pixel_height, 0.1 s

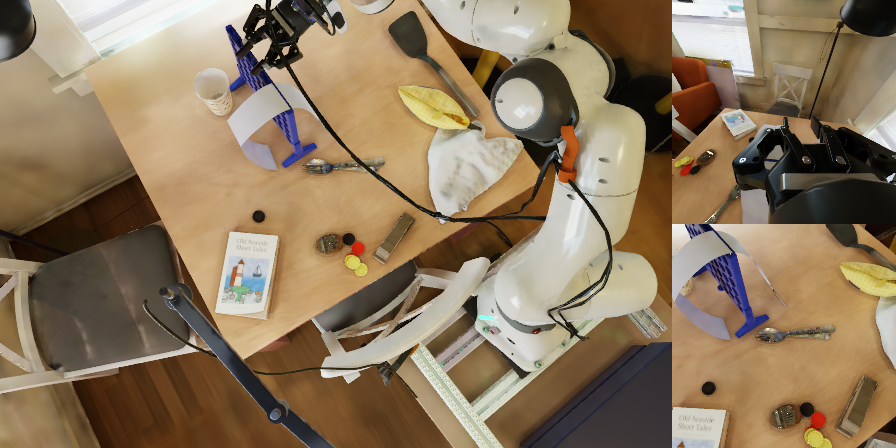R -180 911 552, -73 36 -58, -63 -6 77, 45. Camera 1236, -1 97 23, 100 1 0

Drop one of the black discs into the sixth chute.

R252081321514497490499
